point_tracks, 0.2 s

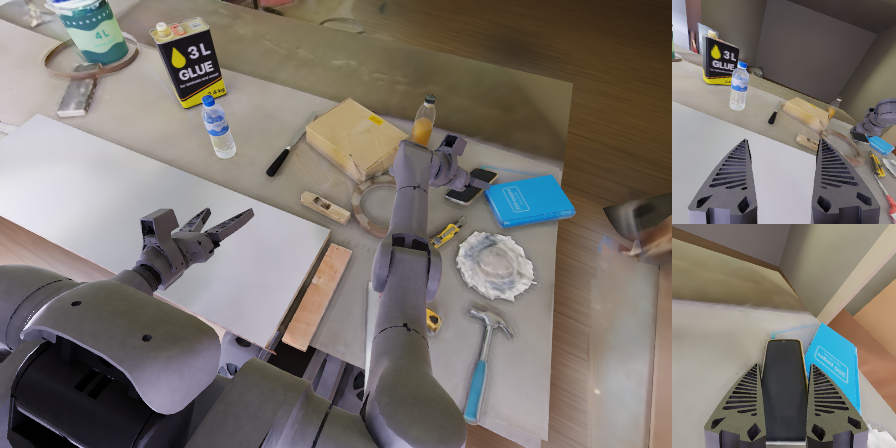R 400 -124 1050, 70 7 71, 65 37 -67, 87. L -256 -26 848, 38 -50 78, 91 3 -42, 119. Camera 836, 1 -56 -83
0: (453.2, 175.2, 0.965)
1: (456.3, 176.9, 1.086)
2: (489.2, 187.3, 1.014)
10: (193.4, 240.3, 0.755)
11: (251.8, 213.5, 0.819)
12: (206.1, 212.5, 0.878)

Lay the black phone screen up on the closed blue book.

0: (453.1, 174.8, 0.962)
1: (456.2, 176.7, 1.084)
2: (489.1, 187.0, 1.012)
